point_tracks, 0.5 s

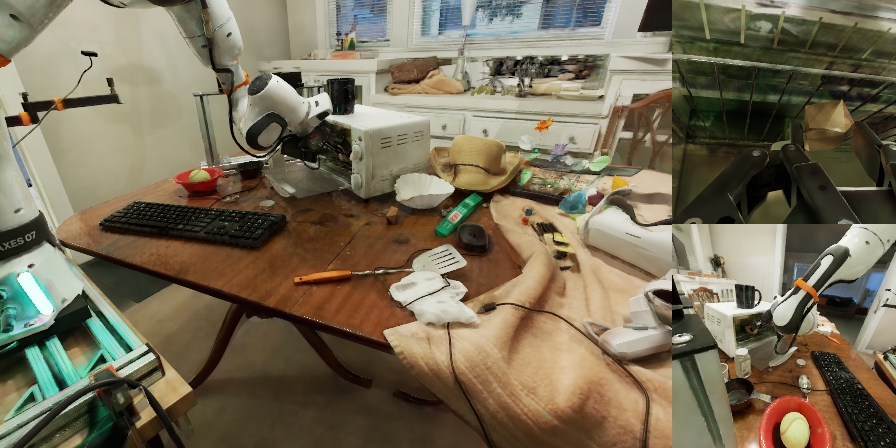R 25 -220 1072, 60 32 73, -67 -31 68, 42. Camera 378, -4 -89 -45
0: (319.5, 132.0, 0.984)
1: (351.3, 154.1, 1.051)
2: (337.4, 150.6, 1.093)

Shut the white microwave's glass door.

0: (320.6, 133.7, 0.982)
1: (354.0, 156.8, 1.044)
2: (336.2, 152.2, 1.098)
